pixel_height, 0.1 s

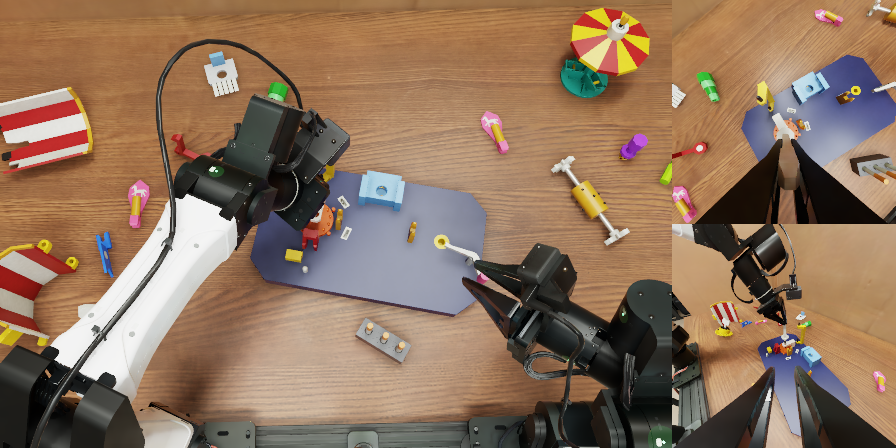R 160 631 158, -74 30 60, 63 2 78, 21. L -37 721 309, 33 86 39, 75 1 -66, 10. Camera 886, 0 94 33, 100 0 0

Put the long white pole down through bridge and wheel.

R477277255500500500501 L309191151500501499490
